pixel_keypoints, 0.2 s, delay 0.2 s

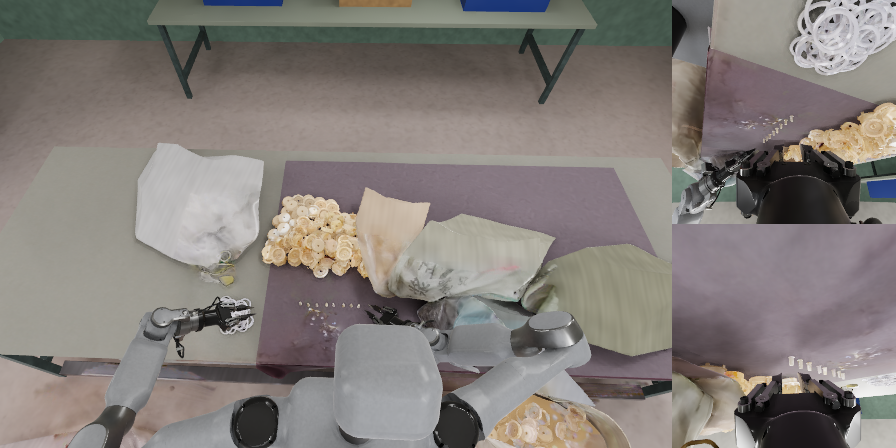R 116 307 1358, -61 -22 76, -70 60 -39, 22. L -284 294 1261, 76 0 64, -42 -76 50, 23. Camera 1350, -1 -55 -84

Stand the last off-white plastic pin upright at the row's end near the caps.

R557648489538619491528634488 L382638500415620502418640498
